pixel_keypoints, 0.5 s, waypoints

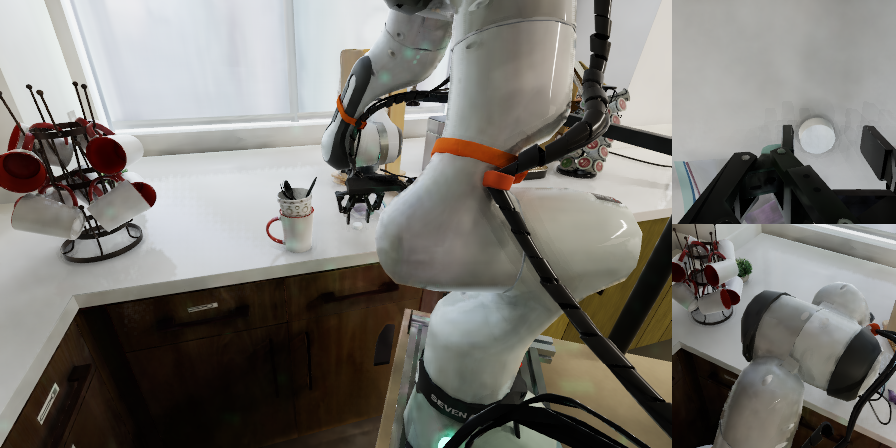R 64 -12 1003, -3 81 58, -98 9 -17, 54. Camera 802, 0 -88 -48

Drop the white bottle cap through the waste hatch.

R524448516535497517508501516
